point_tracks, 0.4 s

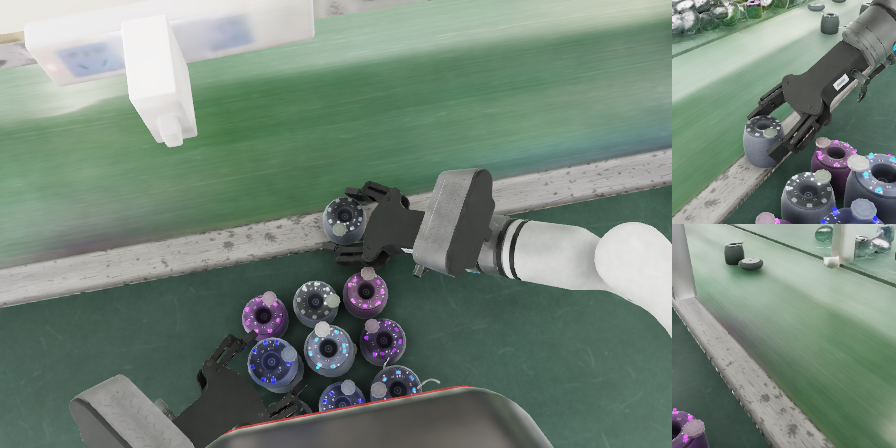R 13 -3 771, -75 -12 64, 38 -89 27, 64. L -69 148 692, 55 -40 73, 72 67 -18, 66. Camera 783, 0 -29 -96
0: (435.1, 235.9, 0.694)
1: (333.1, 254.5, 0.760)
2: (360.1, 190.0, 0.782)
10: (187.1, 440.5, 0.604)
11: (299.1, 396.3, 0.685)
12: (240.9, 338.0, 0.700)

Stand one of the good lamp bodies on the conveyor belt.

0: (459.5, 245.5, 0.660)
1: (350.7, 264.3, 0.727)
2: (379.0, 195.6, 0.749)
10: (187.5, 437.1, 0.605)
11: (290.8, 384.5, 0.687)
12: (249.7, 344.1, 0.699)
